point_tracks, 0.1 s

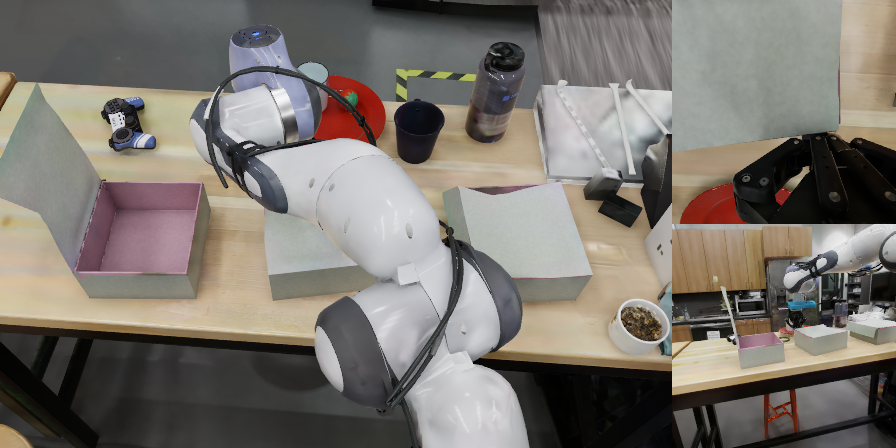R -118 -70 1122, -1 58 81, -100 -2 0, 0. Camera 941, 0 -58 -81
0: (268.1, 142.1, 1.025)
1: (278.4, 186.7, 1.122)
2: (267.7, 186.5, 1.122)

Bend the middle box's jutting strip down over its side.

0: (256.1, 159.4, 0.982)
1: (268.5, 204.3, 1.080)
2: (257.4, 203.8, 1.080)
